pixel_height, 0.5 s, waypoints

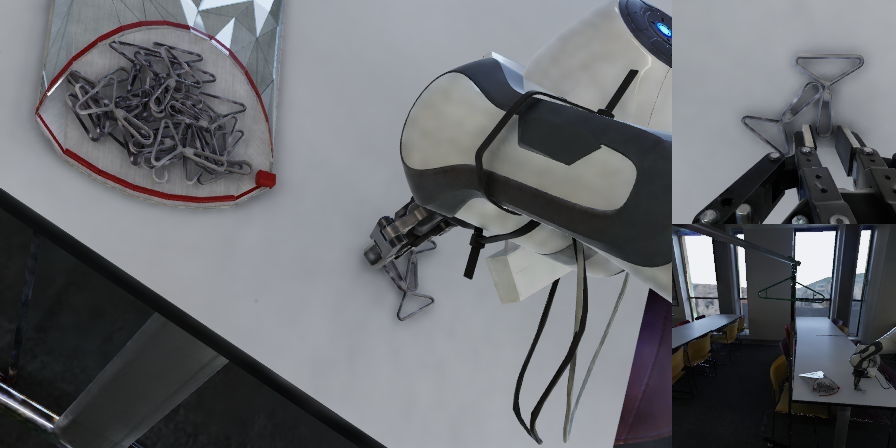R 421 683 432, 0 100 0, -81 0 -59, 23. Camera 696, 41 76 50, 88 -47 0

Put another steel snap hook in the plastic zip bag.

R390250016500500500477
